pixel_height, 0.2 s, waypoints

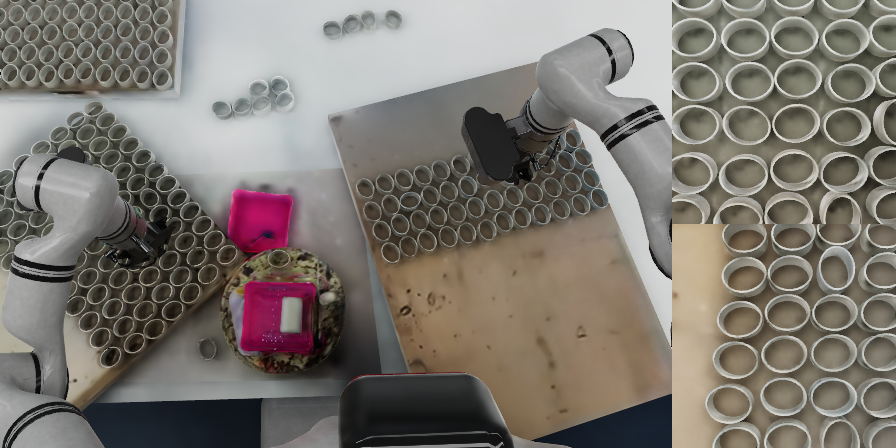R 262 888 313, -1 100 0, -30 -1 95, 0. L -273 892 181, 0 100 0, 72 0 69, 0. Camera 973, 0 97 24, 100 0 0

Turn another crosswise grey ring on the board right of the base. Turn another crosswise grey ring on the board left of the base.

R489174072500499500500 L152244071500499501500
